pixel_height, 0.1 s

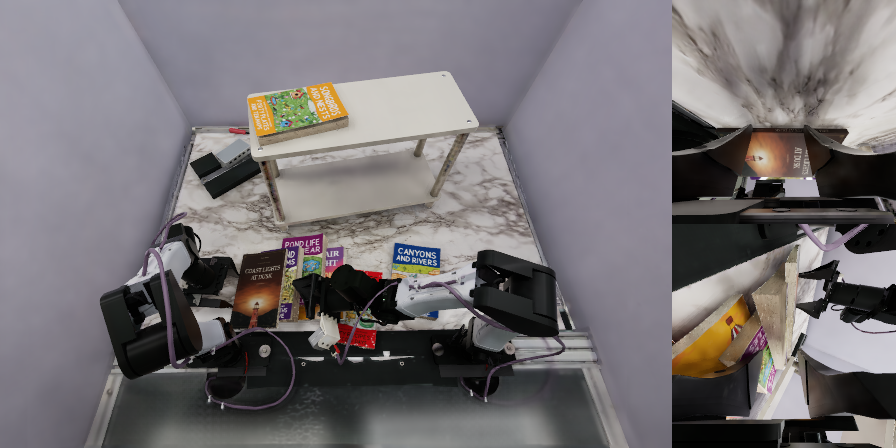R -76 773 245, -85 52 5, -52 -85 1, 57. L -286 838 264, 9 100 -1, 6 1 100, 79. Camera 851, 0 87 49, 100 0 0

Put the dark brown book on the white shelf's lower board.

R302288086501500502499 L239290014499498499501
